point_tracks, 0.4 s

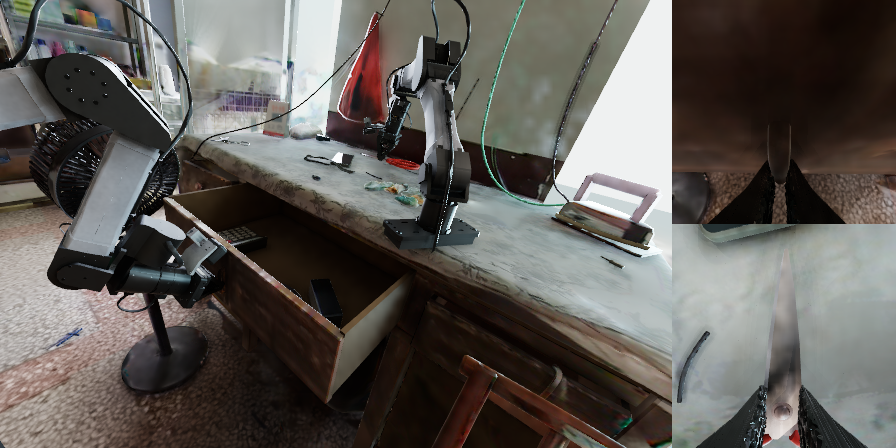R 164 -242 976, -30 83 47, 38 -35 86, 21. L -261 134 599, 44 29 85, 76 39 -52, 9. Camera 498, 15 -88 -44
0: (394.8, 123.1, 0.919)
1: (380.1, 157.4, 0.958)
2: (382.7, 155.8, 0.993)
10: (164.6, 278.7, 0.497)
11: (221.2, 288.2, 0.591)
12: (214.2, 281.6, 0.606)

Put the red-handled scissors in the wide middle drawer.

0: (382.3, 110.0, 0.872)
1: (368.2, 146.2, 0.922)
2: (370.3, 145.8, 0.939)
10: (164.6, 278.6, 0.497)
11: (220.2, 287.1, 0.594)
12: (215.3, 282.6, 0.604)
